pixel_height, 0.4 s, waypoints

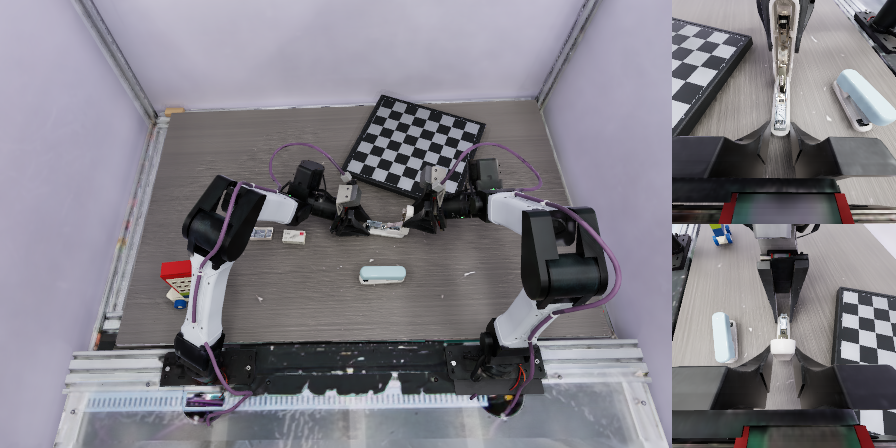R 134 864 493, -93 33 15, 16 2 99, 29. L 40 928 509, 95 27 -15, -15 -2 -99, 29. Camera 948, -4 87 48, 100 4 0

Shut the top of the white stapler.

R392216080499501490495 L367226020501500500486
